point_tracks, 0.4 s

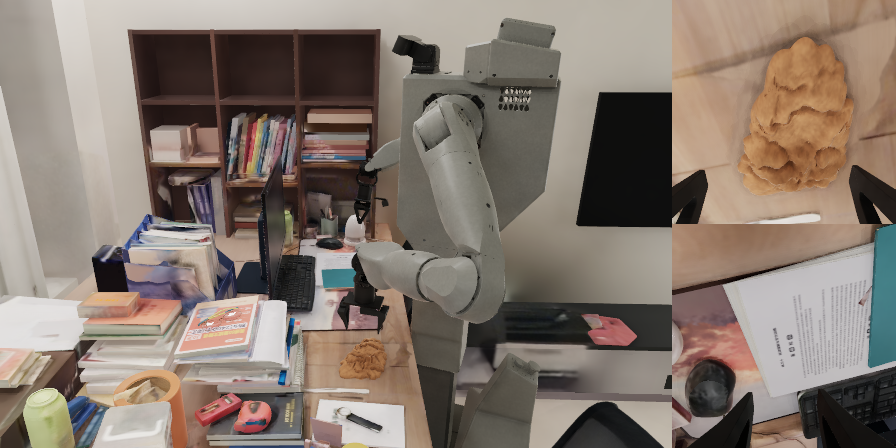R 99 -15 2036, -15 97 19, -14 17 -98, 40. L 76 291 1402, -1 93 36, 96 11 -25, 88. Camera 849, 0 -94 -34
0: (364.8, 191.4, 2.012)
1: (360.7, 219.0, 2.065)
2: (359.4, 221.5, 2.006)
10: (364.3, 289.6, 1.359)
11: (381.7, 330.4, 1.389)
12: (344.4, 324.3, 1.415)

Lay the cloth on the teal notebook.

0: (364.8, 191.4, 2.012)
1: (360.7, 219.0, 2.065)
2: (359.4, 221.5, 2.007)
10: (367.7, 292.8, 1.343)
11: (386.8, 333.5, 1.373)
12: (347.9, 329.1, 1.396)
